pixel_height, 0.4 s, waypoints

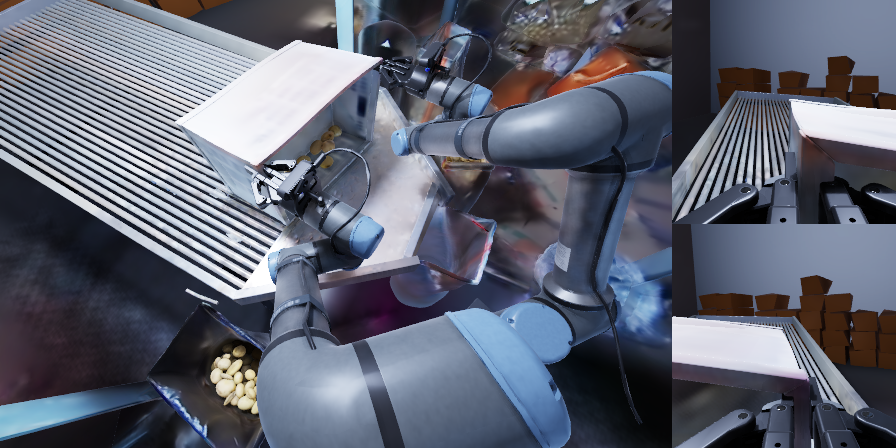R 117 476 762, -83 0 56, 56 -5 83, 10. L -186 476 385, -82 1 58, 57 -10 81, 11. Camera 800, 0 89 46, 100 0 0

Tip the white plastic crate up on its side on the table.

R374063318498499499490 L251166319498498500489
